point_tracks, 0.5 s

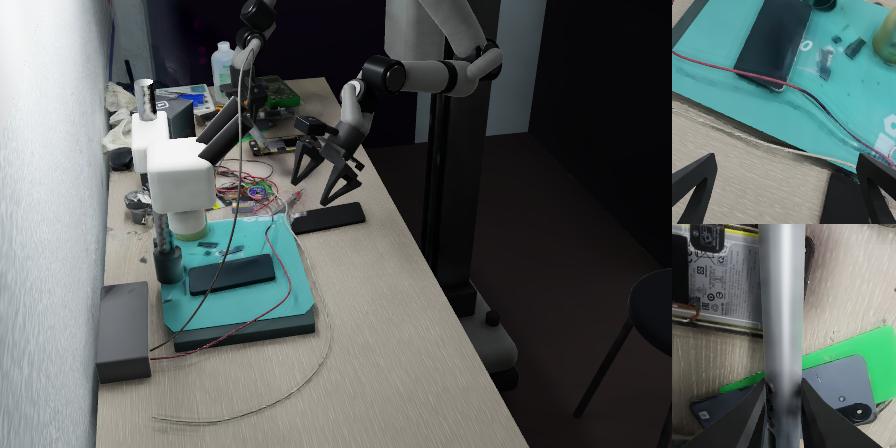R -208 -242 1845, 6 89 46, -91 24 -35, 21. L -46 -62 1407, -57 82 2, -60 -43 68, 89. Base. Camera 830, 0 -85 -53
0: (242.2, 72.1, 1.790)
1: (256.1, 119.9, 1.852)
2: (239.9, 123.3, 1.838)
10: (348.4, 134.4, 1.404)
11: (293.8, 177.7, 1.444)
12: (328.6, 201.8, 1.370)
base: (0.000, 0.000, 0.000)

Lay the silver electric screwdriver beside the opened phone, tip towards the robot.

0: (249.9, 70.0, 1.793)
1: (260.2, 117.8, 1.856)
2: (253.8, 120.4, 1.844)
10: (348.3, 134.4, 1.404)
11: (293.8, 177.8, 1.444)
12: (328.7, 201.9, 1.370)
